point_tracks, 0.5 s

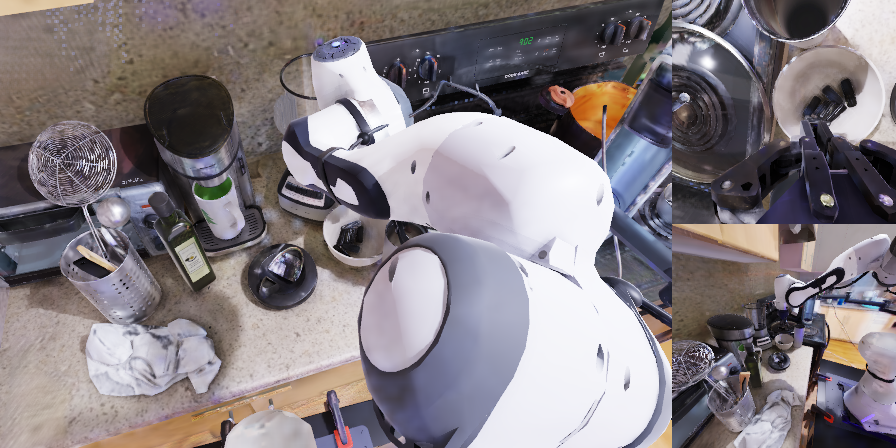R 60 -55 864, 18 53 83, -89 45 -10, 12. Camera 832, 0 -60 -80
0: (357.8, 157.1, 0.764)
1: (372.9, 193.2, 0.865)
2: (358.8, 200.3, 0.862)

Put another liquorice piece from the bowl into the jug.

0: (374.0, 114.8, 0.659)
1: (362.3, 148.1, 0.775)
2: (352.5, 151.5, 0.770)
